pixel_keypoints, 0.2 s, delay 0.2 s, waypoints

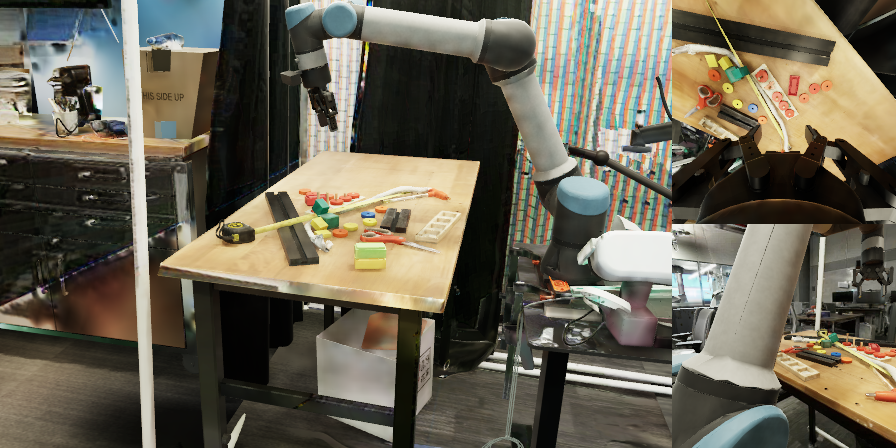R -21 -261 1596, 24 89 40, -35 -31 88, 68. Camera 497, 1 -95 -32

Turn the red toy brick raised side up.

R460354536480418542475410528
